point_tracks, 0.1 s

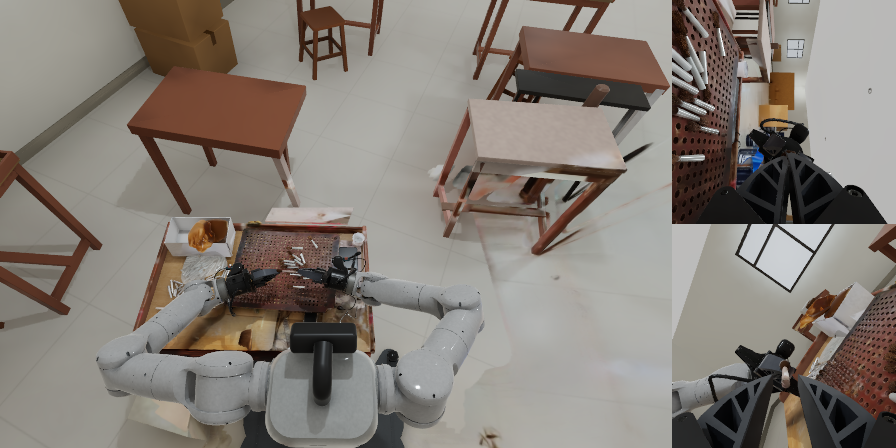R -117 165 1188, -97 -23 3, 3 -1 100, 21. L -202 162 1188, 93 -30 21, 1 -57 -82, 3. Camera 1255, 2 -56 -83
0: (335.9, 281.4, 1.185)
1: (300.3, 274.0, 1.167)
2: (301.9, 272.2, 1.208)
10: (240.6, 284.2, 1.163)
11: (275.5, 270.6, 1.179)
12: (276.4, 273.9, 1.198)

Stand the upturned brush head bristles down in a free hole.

0: (334.4, 280.6, 1.185)
1: (298.8, 273.3, 1.168)
2: (300.5, 271.4, 1.209)
10: (240.7, 284.2, 1.163)
11: (275.5, 270.9, 1.180)
12: (276.3, 273.6, 1.197)
